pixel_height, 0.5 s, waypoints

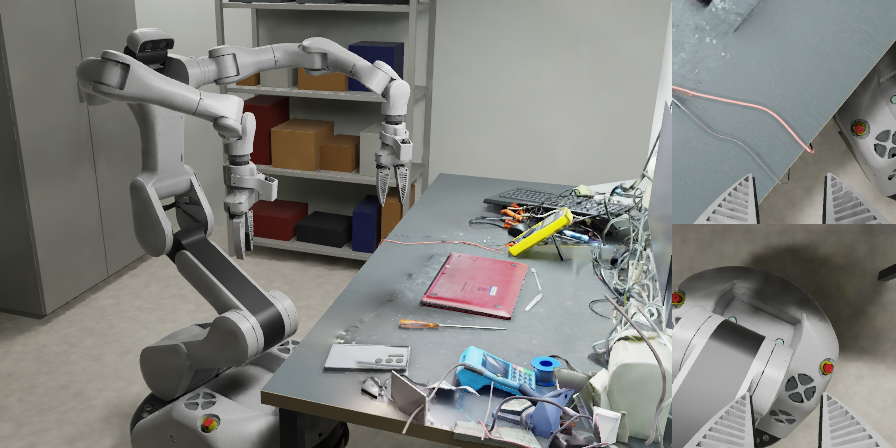R -244 714 1757, 1 100 0, -23 0 -97, 52. L 171 679 2081, 0 100 0, -94 0 -34, 53. Base. Camera 810, 0 34 94, 100 0 0

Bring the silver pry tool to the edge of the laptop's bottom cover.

R244250096500500500501 L392200130500500500499 B523509479
